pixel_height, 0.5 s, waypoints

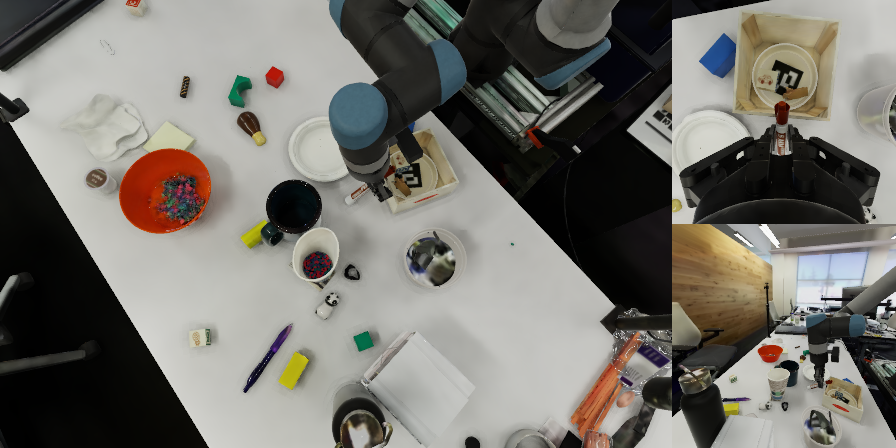R 74 745 308, 16 98 8, 45 0 -90, 17. Camera 806, 0 96 28, 100 0 0

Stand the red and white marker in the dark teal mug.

R372178082500501501484
